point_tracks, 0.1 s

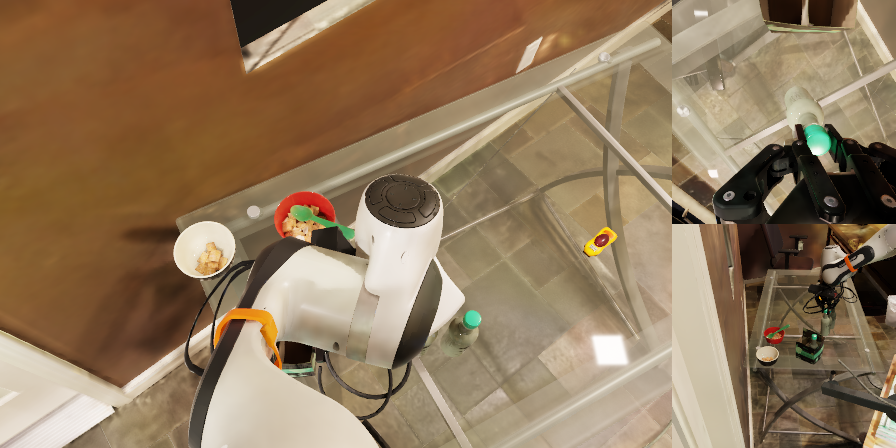R 73 138 787, 2 48 88, 4 -88 48, 26. Camera 958, -1 -45 -89
0: (390.7, 286.6, 0.682)
1: (385.2, 332.1, 0.776)
2: (385.0, 302.2, 0.798)

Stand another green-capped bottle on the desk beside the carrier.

0: (393.2, 289.1, 0.697)
1: (385.8, 322.7, 0.800)
2: (385.8, 309.9, 0.809)
